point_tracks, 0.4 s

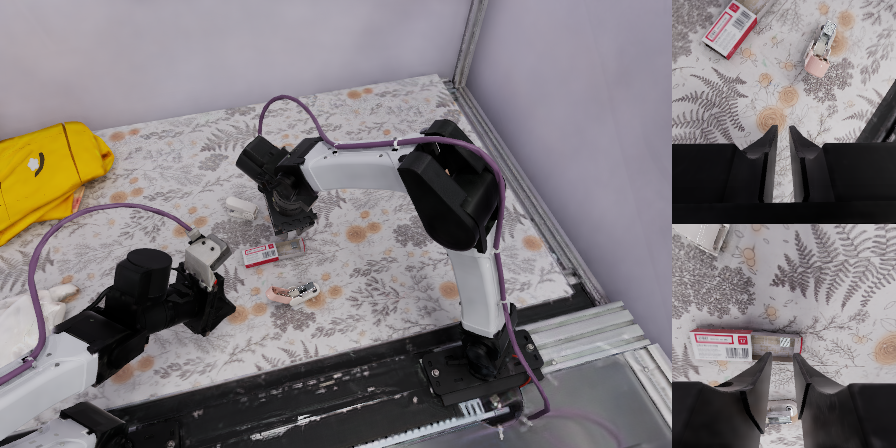R -89 11 901, -16 20 97, 94 -26 21, 23. L -188 137 787, 56 -13 82, 78 43 -46, 12. Camera 795, 0 -58 -81
0: (295.3, 216.3, 0.785)
1: (280.2, 232.2, 0.897)
2: (301.1, 226.5, 0.906)
10: (167.5, 325.7, 0.689)
11: (233.4, 308.5, 0.780)
12: (221.2, 299.1, 0.794)

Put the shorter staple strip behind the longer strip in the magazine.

0: (295.2, 219.6, 0.794)
1: (281.9, 235.1, 0.907)
2: (302.9, 229.3, 0.915)
10: (154.2, 326.2, 0.712)
11: (229.0, 313.3, 0.778)
12: (221.5, 299.9, 0.794)
